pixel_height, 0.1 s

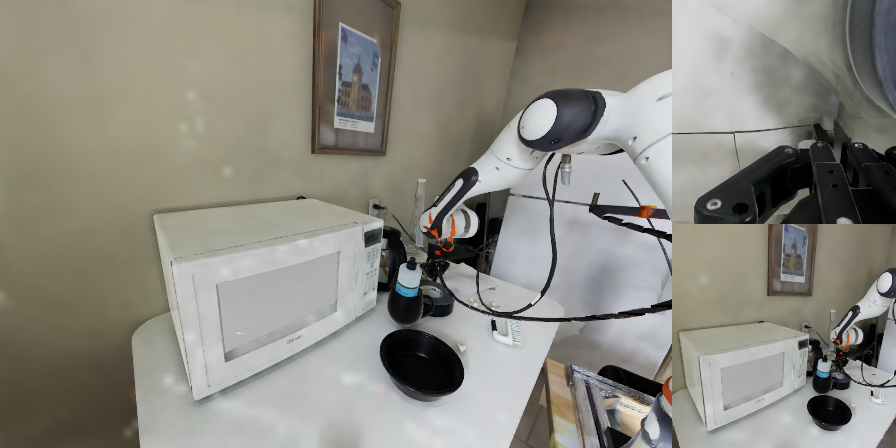R 395 476 845, 0 100 0, -93 0 -37, 8. Camera 495, 1 29 96, 100 -4 0

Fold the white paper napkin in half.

R439266088499500500492
